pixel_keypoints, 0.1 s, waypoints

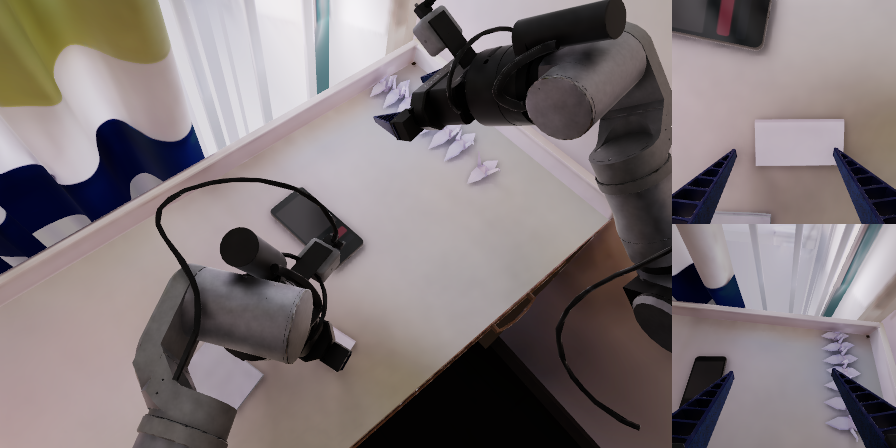R 96 -182 709, -57 -19 80, 69 -64 34, 103. L -43 150 702, 19 22 96, 84 47 -28, 99. Camera 713, 0 -50 -87

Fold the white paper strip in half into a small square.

L451658507509692506444629505
